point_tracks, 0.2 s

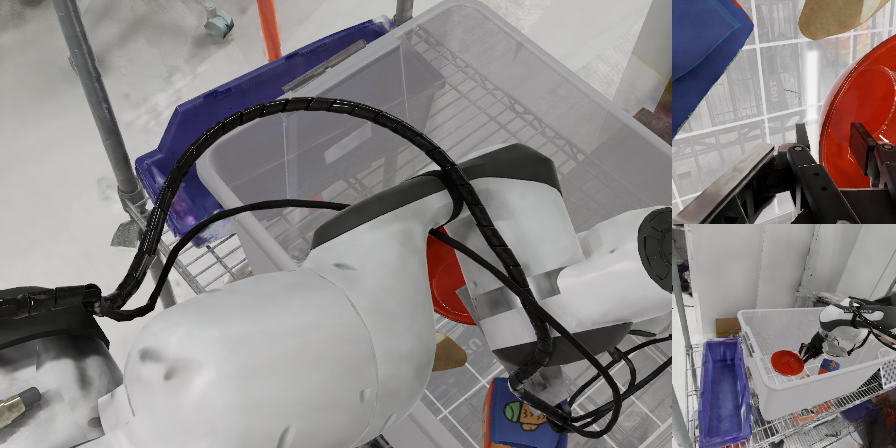R 200 99 950, -16 23 96, -54 -83 11, 36. Camera 907, 0 -55 -83
0: (555.3, 295.5, 0.835)
1: (525.8, 332.3, 0.947)
2: (498.1, 290.8, 0.953)

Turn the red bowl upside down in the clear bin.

0: (553.3, 293.9, 0.848)
1: (527.8, 330.8, 0.960)
2: (500.2, 289.4, 0.967)
